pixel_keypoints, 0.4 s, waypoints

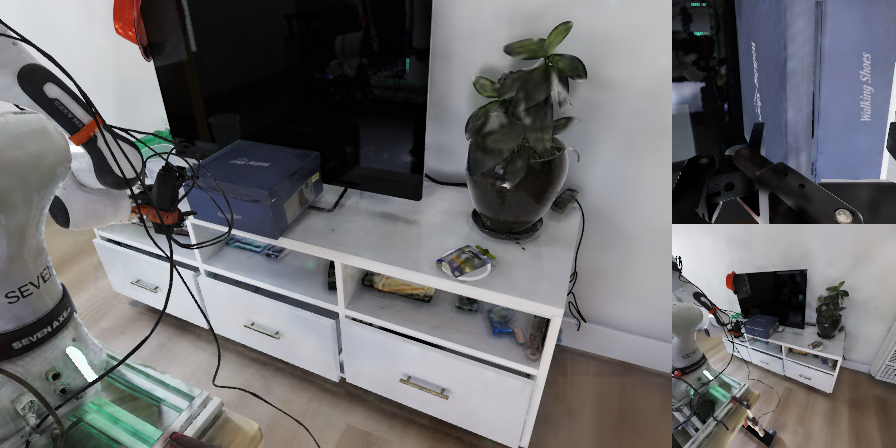R -357 -74 1166, 52 -14 85, -13 96 24, 87. Camera 700, -7 -84 -54

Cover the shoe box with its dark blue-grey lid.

done
